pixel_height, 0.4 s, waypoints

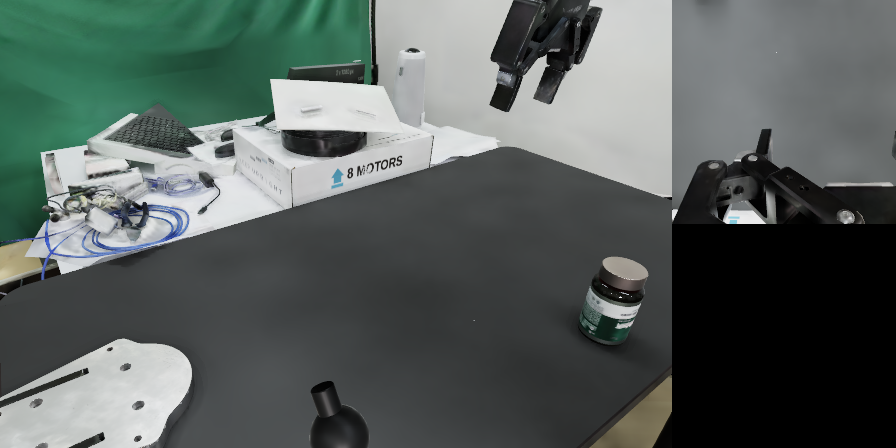R 204 134 502, -16 98 6, -75 -8 -66, 84. Camera 471, 0 49 87, 100 0 0

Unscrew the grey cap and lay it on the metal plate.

R619180256496500488500
